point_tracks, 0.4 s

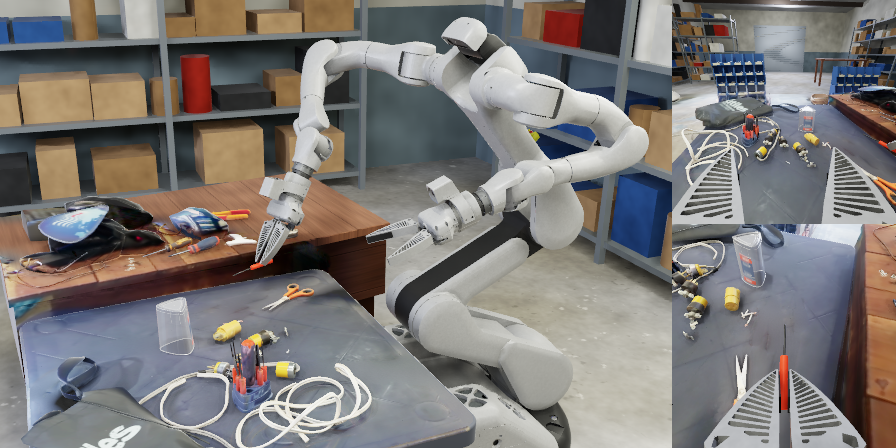R -192 91 1986, -40 91 -9, -71 -24 67, 10. L 101 56 1690, -90 41 -17, -32 -34 89, 119. Camera 864, 0 -94 -34
0: (281.2, 217.2, 1.997)
1: (266.2, 260.6, 1.976)
2: (258.8, 257.4, 1.996)
10: (428.5, 227.0, 1.709)
11: (370.1, 238.0, 1.751)
12: (393.2, 261.0, 1.628)

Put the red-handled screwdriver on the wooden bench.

0: (272.6, 210.4, 2.031)
1: (256.1, 252.4, 2.014)
2: (250.5, 249.7, 2.032)
